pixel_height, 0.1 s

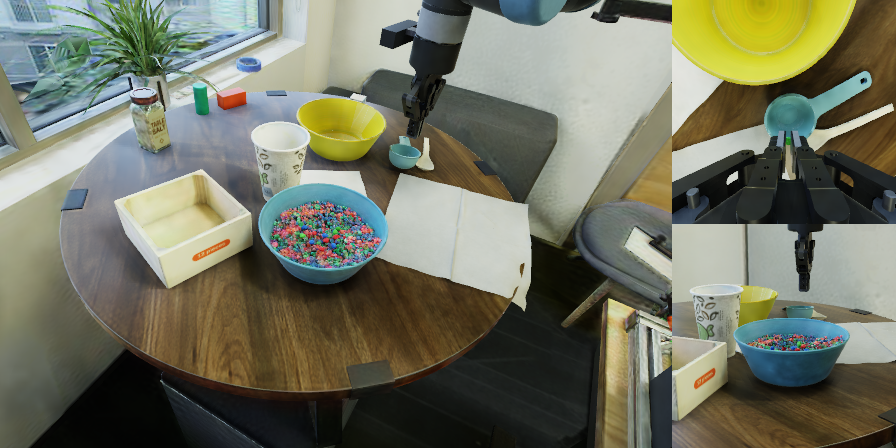R 178 326 648, 0 100 0, 58 0 81, 5. Camera 417, 7 66 74, 100 -10 0

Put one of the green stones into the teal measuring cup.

R413129083500500500495
